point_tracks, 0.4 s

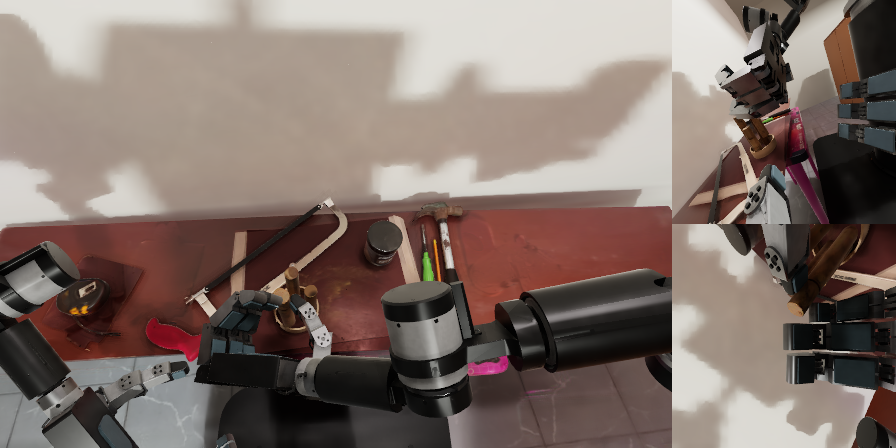R -87 112 579, 13 -86 49, 99 15 0, 0, tips -113 -72 125, -103 -102 118, -53 -84 100, -32 -103 93. L -223 269 577, 72 -50 49, 70 56 -44, 109, tips -110 45 143, -155 168 134, -129 188 131, -104 208 123. Base. Camera 734, 6 -49 -87
0: (263.8, 376.0, 0.519)
1: (274.9, 294.1, 0.579)
2: (287.4, 296.0, 0.579)
3: (-0.113, -0.072, 0.125)
4: (-0.103, -0.102, 0.118)
5: (-0.053, -0.084, 0.100)
6: (-0.032, -0.103, 0.093)
10: (117.4, 457.2, 0.518)
11: (216.9, 428.7, 0.548)
12: (173.6, 365.1, 0.605)
13: (-0.110, 0.045, 0.143)
14: (-0.155, 0.168, 0.134)
15: (-0.129, 0.188, 0.131)
16: (-0.104, 0.208, 0.123)
base: (0.000, 0.000, 0.000)

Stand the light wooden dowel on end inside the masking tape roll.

0: (271.1, 367.0, 0.544)
1: (281.6, 289.6, 0.604)
2: (293.6, 291.6, 0.605)
3: (-0.114, -0.072, 0.125)
4: (-0.103, -0.103, 0.118)
5: (-0.052, -0.084, 0.100)
6: (-0.031, -0.102, 0.093)
10: (117.4, 457.3, 0.518)
11: (216.8, 428.7, 0.548)
12: (173.6, 365.3, 0.605)
14: (-0.156, 0.169, 0.134)
15: (-0.130, 0.189, 0.131)
16: (-0.104, 0.209, 0.123)
